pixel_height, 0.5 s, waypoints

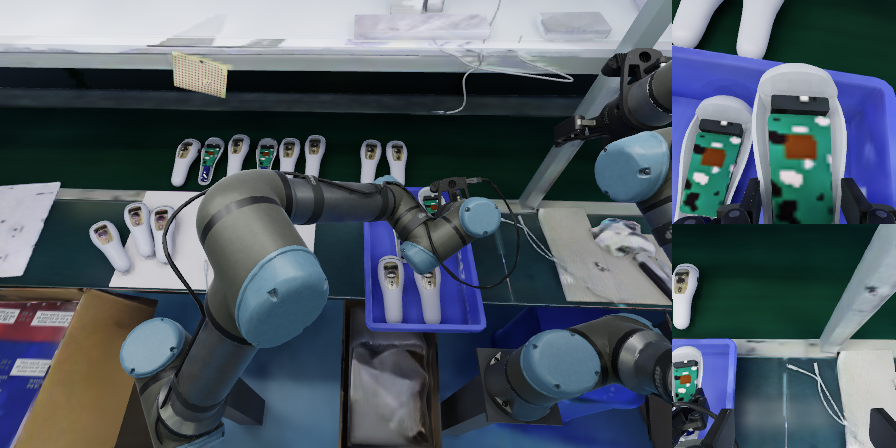R 471 538 544, 1 90 45, 100 0 -3, 87. L 259 840 575, 0 82 58, 99 -8 11, 56. Camera 953, -1 83 55, 100 2 0

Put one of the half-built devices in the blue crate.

L436225079502498500460
